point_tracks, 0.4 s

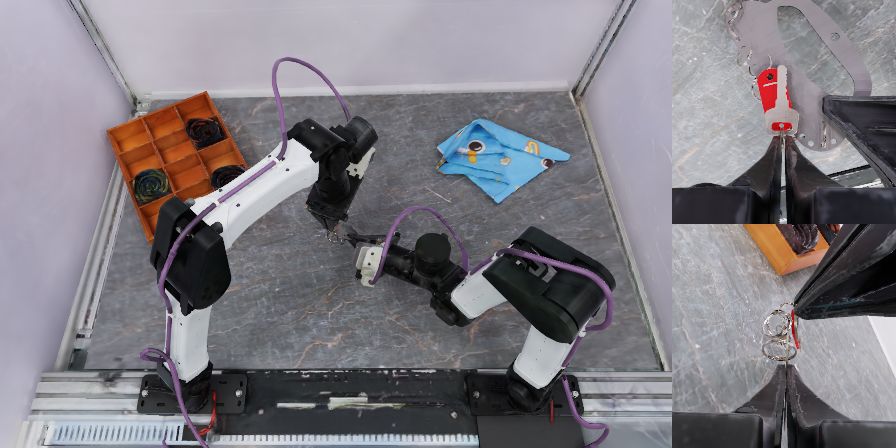R 31 28 958, -88 -34 34, 28 -94 -21, 2. L -9 -3 939, 11 32 94, 90 38 -23, 1. Camera 955, -4 -49 -87
0: (409.0, 260.9, 0.917)
1: (350.5, 243.7, 0.960)
2: (353.7, 233.3, 0.955)
10: (322.9, 199.8, 0.826)
11: (336.3, 224.6, 0.937)
12: (326.2, 220.4, 0.942)

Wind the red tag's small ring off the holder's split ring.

0: (408.5, 263.0, 0.920)
1: (350.0, 246.8, 0.963)
2: (352.8, 237.2, 0.959)
10: (323.1, 198.8, 0.826)
11: (336.9, 223.1, 0.937)
12: (327.5, 219.3, 0.942)
